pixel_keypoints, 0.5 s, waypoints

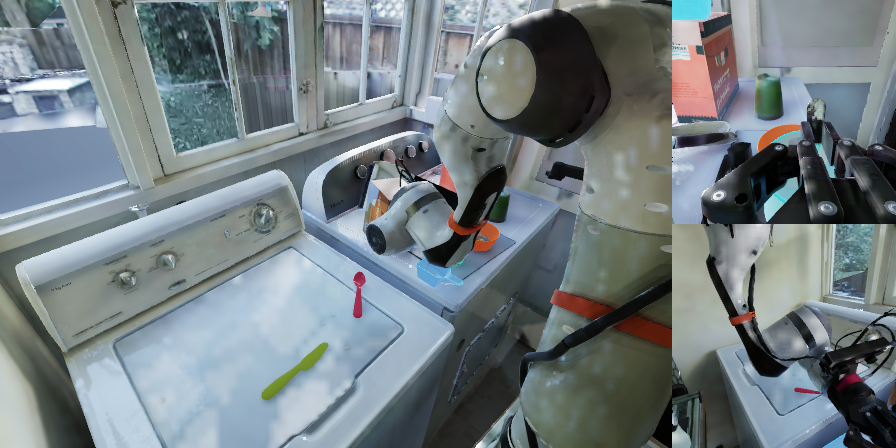R 351 -27 925, 78 -18 60, 61 44 -66, 15. Camera 652, 0 -83 -56

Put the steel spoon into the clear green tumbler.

R603497500620478509639492491
